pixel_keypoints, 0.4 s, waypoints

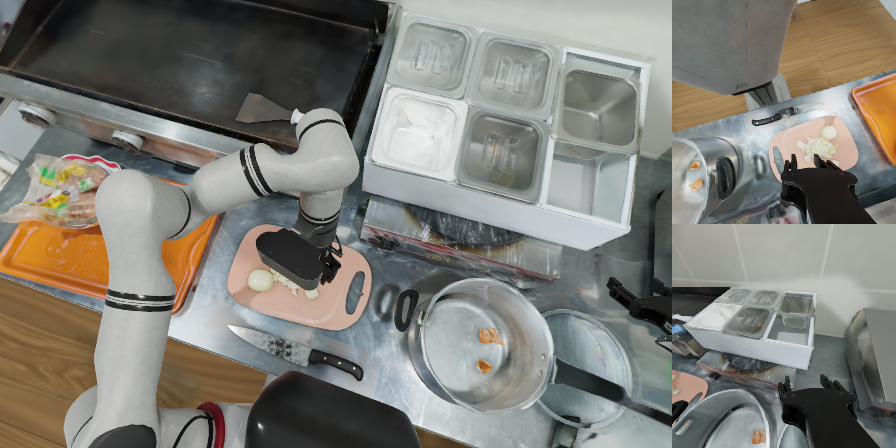R 487 102 594, 1 -45 89, 100 2 -1, 62. L -38 89 686, -8 55 83, -82 -51 26, 36. Camera 901, 0 -36 -93

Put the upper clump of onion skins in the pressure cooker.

R858675500772593500826594500 L461518515448545519471576519
